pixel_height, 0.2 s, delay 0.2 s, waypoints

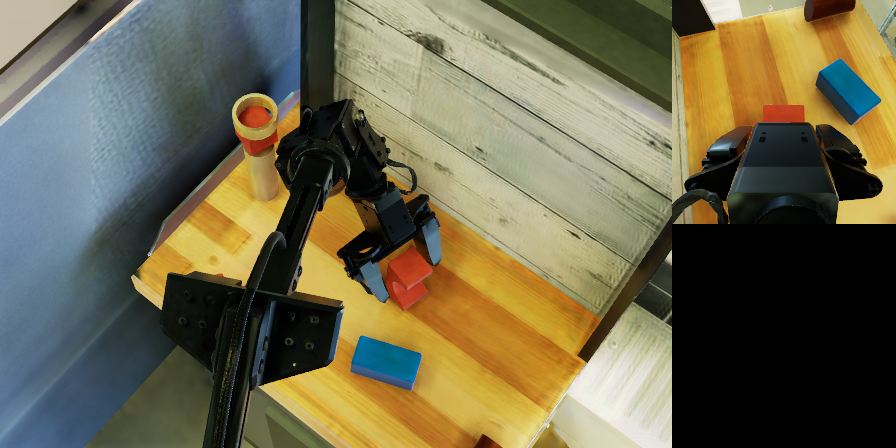R 63 804 354, 39 77 -51, -80 0 -60, 51. Camera 843, 0 89 45, 100 0 0

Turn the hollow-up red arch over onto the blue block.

R403271039499500500460
